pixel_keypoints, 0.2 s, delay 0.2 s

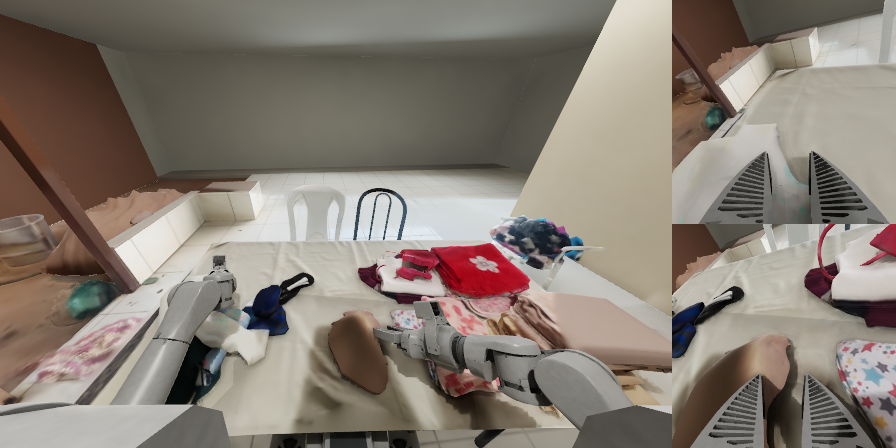R 150 334 607, -46 29 84, 89 14 44, 50. L -465 230 774, -50 19 84, 86 -1 51, 49. Base. Camera 634, 0 -87 -50

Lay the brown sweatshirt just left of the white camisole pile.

R578671508541661511554659499 L385591507393587500378590511
